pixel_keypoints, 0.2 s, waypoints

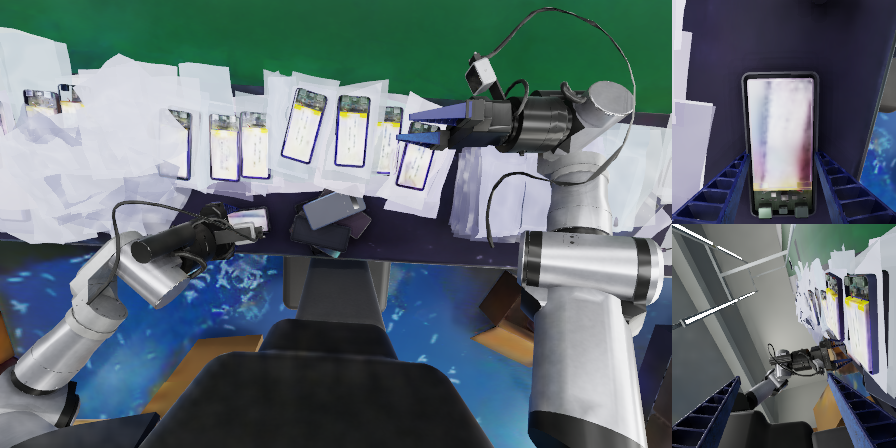R 119 -160 483, -100 -6 -1, -1 3 100, 89. L -241 -3 725, 27 -26 93, 12 97 23, 64. Camera 716, -1 23 -97

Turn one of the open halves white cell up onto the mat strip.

R643363499581335494563373504 L370520497406519495400478500
